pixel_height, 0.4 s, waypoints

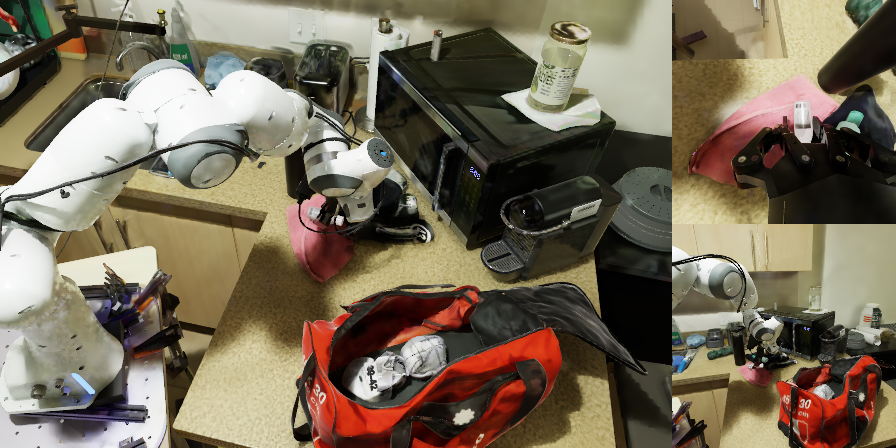R -35 1017 974, -39 86 32, 38 -17 91, 48. Camera 1059, 0 73 68, 100 0 0

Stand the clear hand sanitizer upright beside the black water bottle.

R325216031501499497499
